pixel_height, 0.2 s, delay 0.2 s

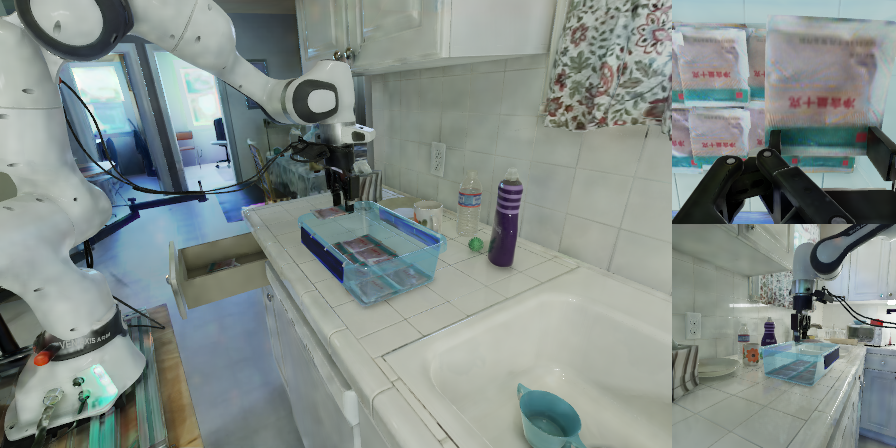R -2 292 814, 1 100 -1, -46 1 89, 65. Camera 438, -3 38 92, 100 7 0

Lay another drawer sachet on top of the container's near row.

R354226104500499500490
